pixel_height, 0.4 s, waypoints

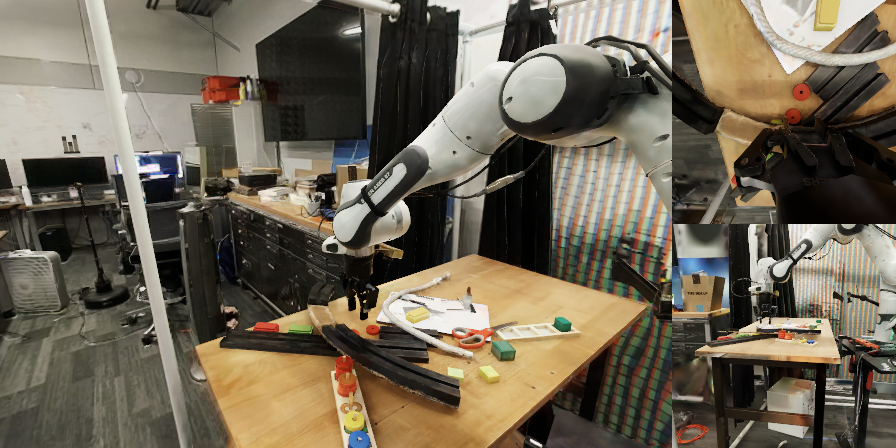R 50 435 779, 1 100 2, 53 1 -85, 47. Camera 508, 0 24 97, 100 2 0

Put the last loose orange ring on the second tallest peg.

R356313067497495501499
